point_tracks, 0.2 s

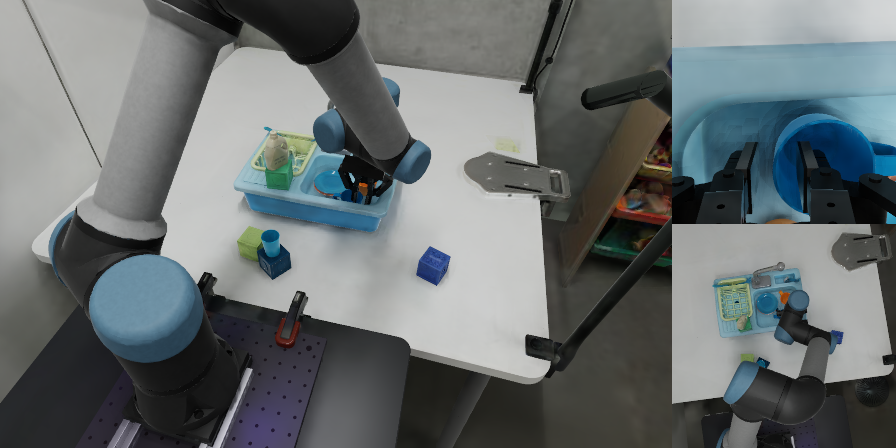R 63 -65 1069, -10 69 72, -96 -26 12, 22. Camera 792, 0 -71 -71
0: (368.9, 158.5, 0.983)
1: (369.9, 199.7, 1.067)
2: (353.3, 195.4, 1.072)

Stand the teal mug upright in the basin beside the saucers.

0: (369.0, 156.0, 0.979)
1: (370.0, 197.5, 1.063)
2: (353.5, 193.2, 1.068)
